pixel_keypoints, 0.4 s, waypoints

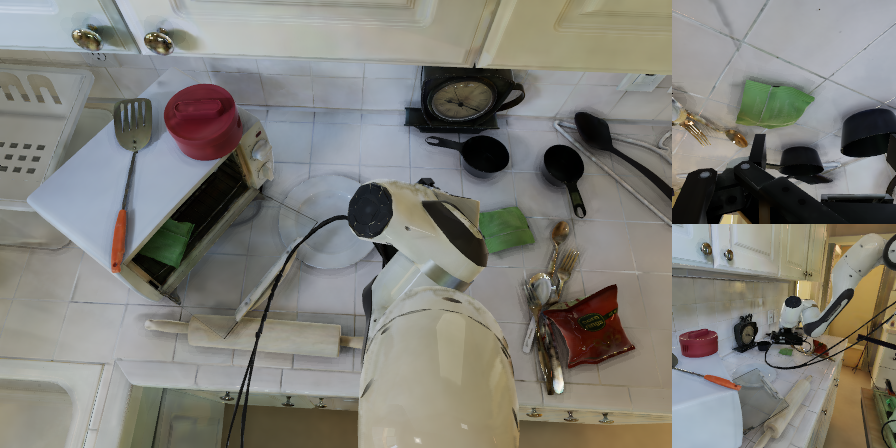R 225 -13 853, 54 2 84, -49 -80 34, 87. Camera 887, -1 -41 -91

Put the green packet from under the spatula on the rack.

R627466542667525518646447528
